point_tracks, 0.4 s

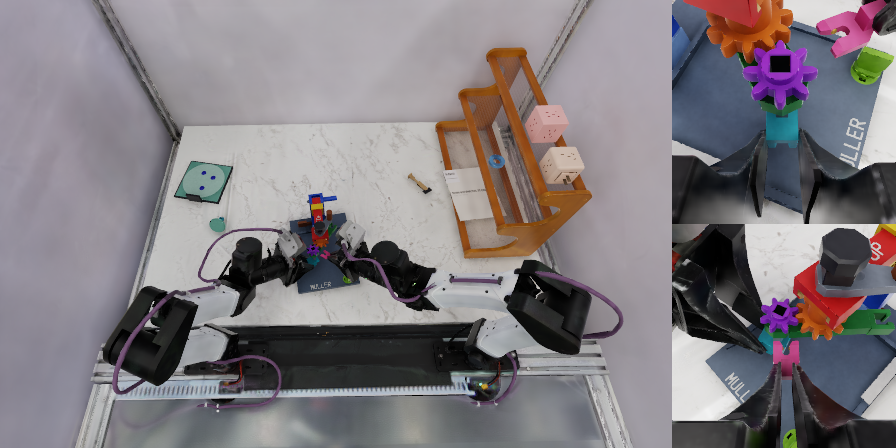R -8 80 907, -80 -32 51, 55 -73 40, 7. L -75 103 978, 81 -24 53, 51 73 -46, 20. Camera 953, -1 -50 -87
0: (374.2, 275.4, 0.846)
1: (329.7, 260.6, 0.902)
2: (335.8, 252.2, 0.913)
10: (266.4, 276.9, 0.915)
11: (311.4, 268.8, 0.969)
12: (304.2, 257.0, 0.988)

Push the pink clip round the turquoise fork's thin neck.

0: (374.2, 275.6, 0.846)
1: (330.6, 259.7, 0.903)
2: (335.1, 253.4, 0.911)
10: (265.9, 275.7, 0.910)
11: (309.3, 264.4, 0.969)
12: (305.7, 258.5, 0.978)
